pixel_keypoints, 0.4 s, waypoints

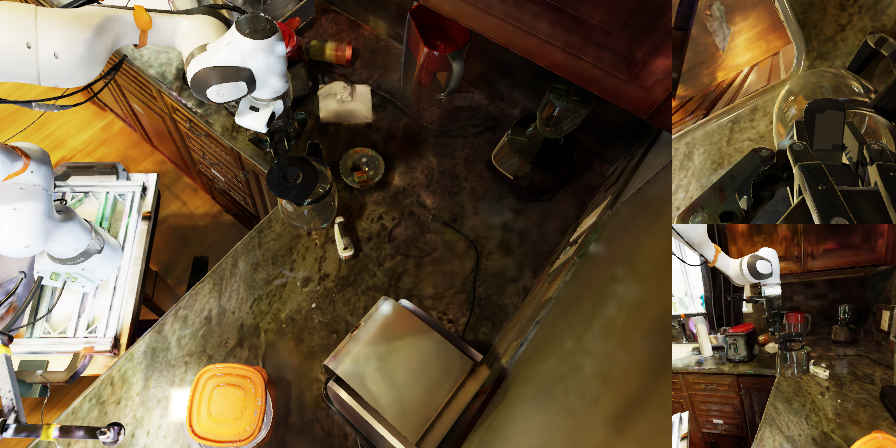R -128 -174 1052, 0 44 90, 93 -33 16, 31. Camera 1446, 0 -45 -90

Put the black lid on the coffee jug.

R440345499442390507450392498
